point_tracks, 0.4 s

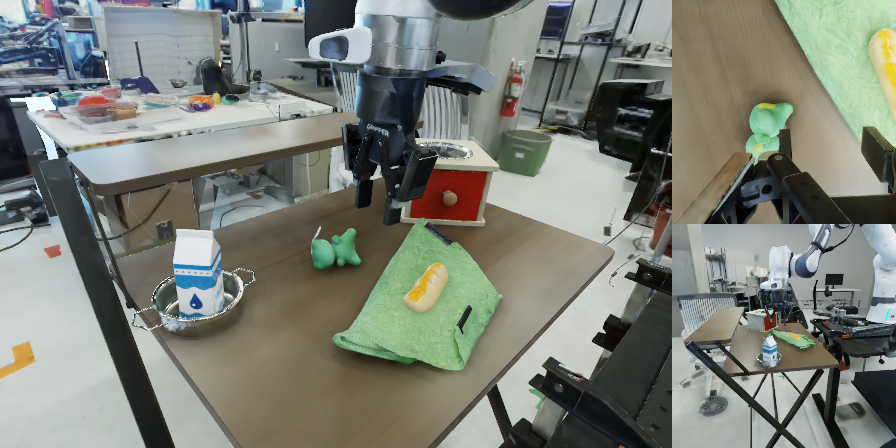R 52 -19 512, -5 88 47, 56 41 -72, 54. Camera 312, 5 -89 -46
0: (387.8, 112.7, 0.456)
1: (359.9, 197.9, 0.539)
2: (397.0, 220.6, 0.485)

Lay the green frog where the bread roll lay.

0: (348.8, 125.3, 0.496)
1: (333.7, 202.9, 0.581)
2: (354.2, 225.7, 0.520)
